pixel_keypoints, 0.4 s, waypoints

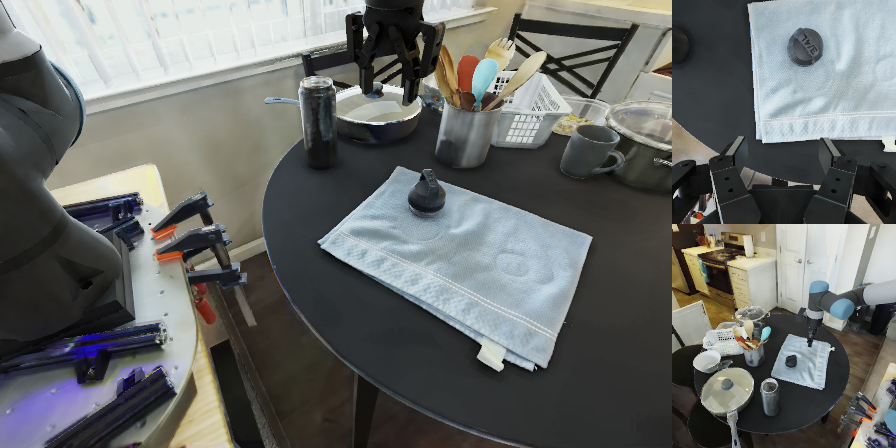R 76 -198 480, 4 72 69, 77 42 -48, 63. Camera 484, -4 -72 -69

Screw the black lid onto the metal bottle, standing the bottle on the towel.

R609264742576369665615367745
